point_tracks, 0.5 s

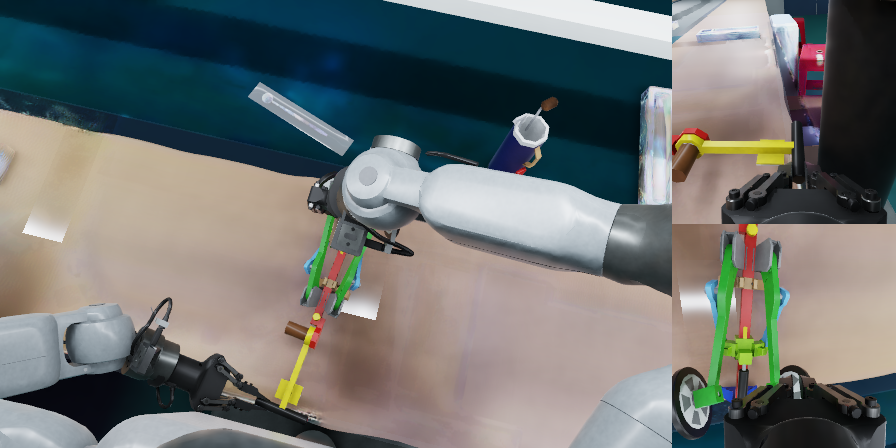R -21 -25 965, -24 6 97, -93 -30 -22, 10. L -121 298 960, 81 45 39, -37 89 -27, 15. Camera 1060, 0 -29 -96
0: (341.3, 202.5, 0.848)
1: (331.6, 211.9, 0.968)
2: (314.7, 206.4, 0.961)
10: (198.4, 378.5, 0.914)
11: (259.1, 413.8, 0.956)
12: (267.5, 393.4, 0.965)

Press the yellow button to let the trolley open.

0: (326.4, 284.4, 0.826)
1: (325.0, 295.5, 0.943)
2: (307.1, 290.6, 0.940)
10: (198.4, 378.6, 0.914)
11: (260.5, 410.5, 0.957)
12: (266.1, 396.9, 0.963)
